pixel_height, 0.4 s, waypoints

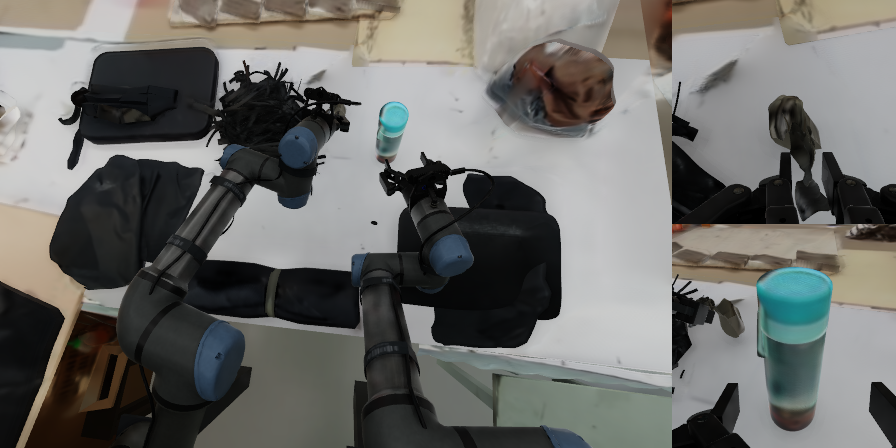R 140 694 329, -17 43 89, 98 0 19, 86. L -44 759 501, 20 68 71, 96 0 -28, 23. Camera 870, -4 97 23, 100 4 0

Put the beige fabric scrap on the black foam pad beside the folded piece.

R404158175500500500501 L331110153501500500478
